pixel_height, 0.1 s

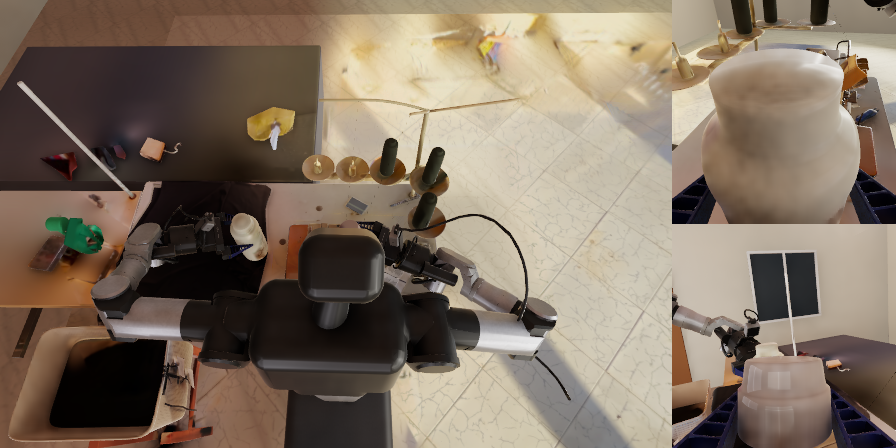R 20 931 453, -92 -23 33, 32 9 94, 63. L -300 1038 508, 94 23 26, 27 1 -96, 90. Camera 1278, -1 89 46, 100 2 0

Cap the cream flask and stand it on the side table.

R344230354501498501459 L249231247500502500459
